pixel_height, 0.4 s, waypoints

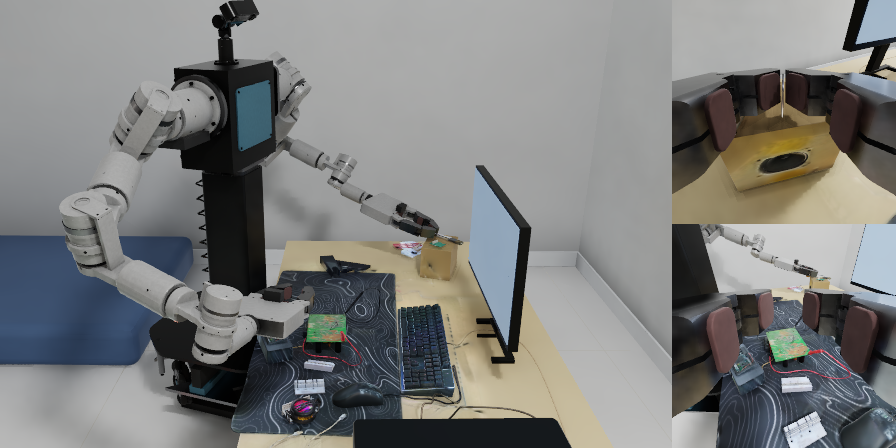R -93 703 1436, 31 19 93, 95 4 -32, 40. L 356 820 2149, 81 25 -53, -55 2 -83, 13. Camera 962, 0 34 94, 100 0 0

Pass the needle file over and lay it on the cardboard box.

R298292259500500499499 L437237130500499500500
